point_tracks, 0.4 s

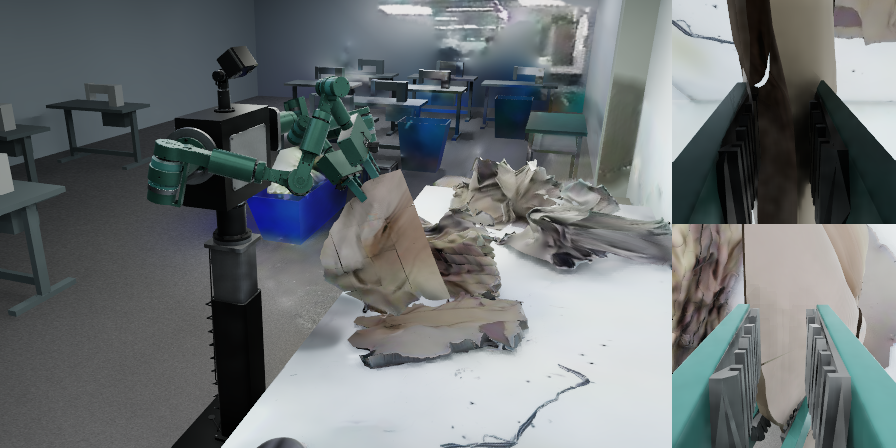R 114 -156 1763, 49 74 47, -18 61 -77, 16. L 86 -85 1818, 62 78 -11, 44 -23 87, 17. Camera 1015, 0 -94 -34
0: (355.1, 139.4, 1.707)
1: (374.9, 168.5, 1.777)
2: (373.3, 175.1, 1.749)
10: (339.9, 166.5, 1.831)
11: (366.4, 195.3, 1.833)
12: (361.7, 197.6, 1.802)

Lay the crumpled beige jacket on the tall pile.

0: (351.2, 133.8, 1.693)
1: (372.4, 159.1, 1.781)
2: (368.7, 174.0, 1.718)
10: (343.5, 164.2, 1.832)
11: (366.5, 195.5, 1.832)
12: (364.1, 196.6, 1.815)
